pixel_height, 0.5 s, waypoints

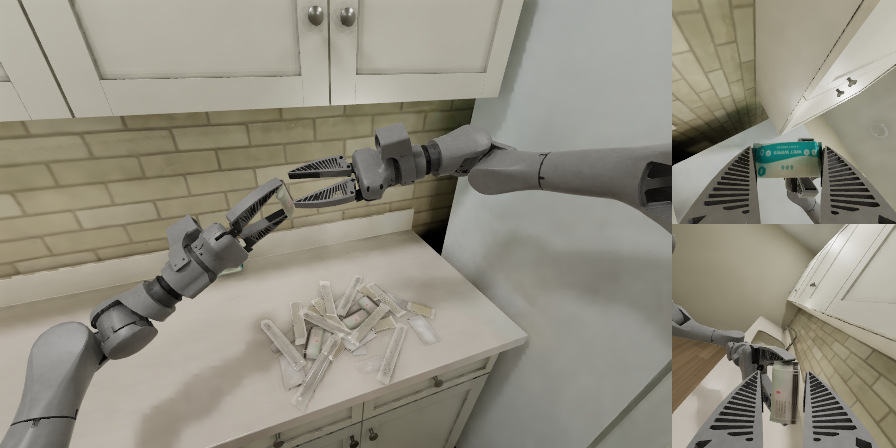R -72 201 477, -97 16 -16, -22 -53 82, 56. L -112 230 490, 72 -40 56, -5 -84 -54, 88. Base. Camera 651, 0 51 86, 100 1 0

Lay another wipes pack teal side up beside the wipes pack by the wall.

R310174475500501500502 L272191441501500500494 B500500500
